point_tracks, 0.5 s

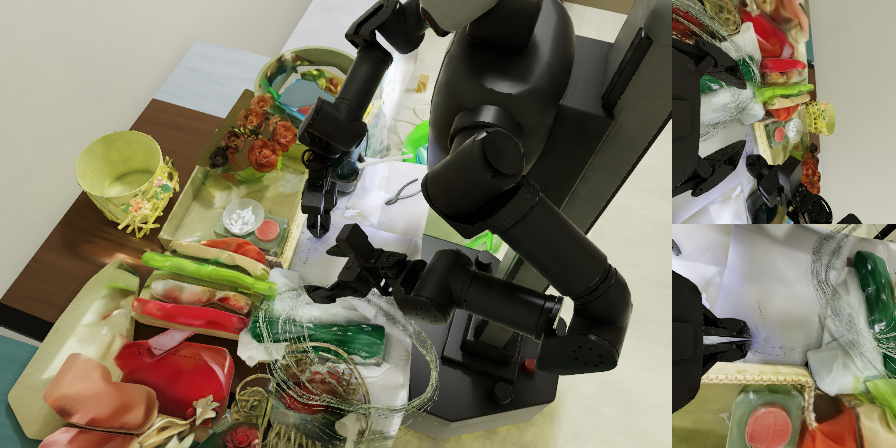R -46 28 1463, -4 74 68, -99 -13 7, 1. L -49 100 1230, -71 0 71, 48 -73 48, 92. Camera 1264, 0 -54 -84
0: (319.5, 199.4, 1.382)
1: (322.4, 235.1, 1.462)
2: (314.4, 234.1, 1.464)
10: (353.5, 273.2, 1.145)
11: (326.3, 250.3, 1.257)
12: (300.5, 289.8, 1.203)

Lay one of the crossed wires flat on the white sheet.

0: (321.9, 194.0, 1.364)
1: (328.2, 230.7, 1.444)
2: (313.6, 228.8, 1.447)
